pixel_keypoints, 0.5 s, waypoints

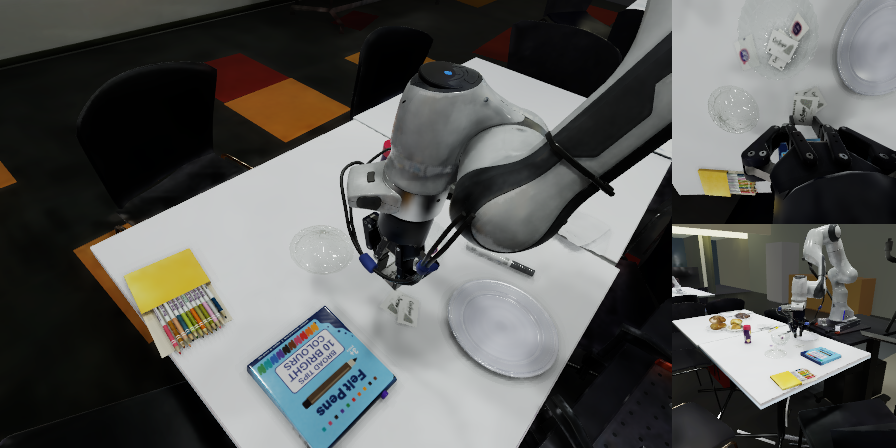R 90 84 648, -7 69 72, 64 58 -50, 38. Camera 597, 7 -70 -71

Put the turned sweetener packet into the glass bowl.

R595434605575506573584513608
